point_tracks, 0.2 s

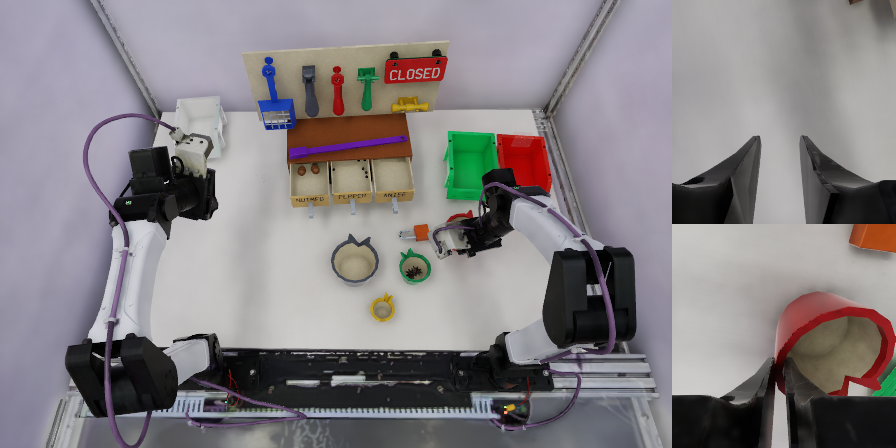R 313 48 995, -28 39 88, -29 -91 31, 8. L -270 -47 900, 21 -26 94, 96 21 -15, 28. Camera 957, -3 -49 -87
0: (503.0, 224.9, 0.890)
1: (473.3, 250.4, 0.991)
2: (468.6, 239.3, 1.000)
10: (175.6, 215.3, 0.787)
11: (218.0, 204.1, 0.897)
12: (197.1, 199.4, 0.904)

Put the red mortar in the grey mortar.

0: (504.4, 215.7, 0.846)
1: (472.0, 240.6, 0.949)
2: (468.3, 232.4, 0.955)
10: (175.5, 215.2, 0.787)
11: (218.0, 204.1, 0.897)
12: (197.0, 199.4, 0.904)
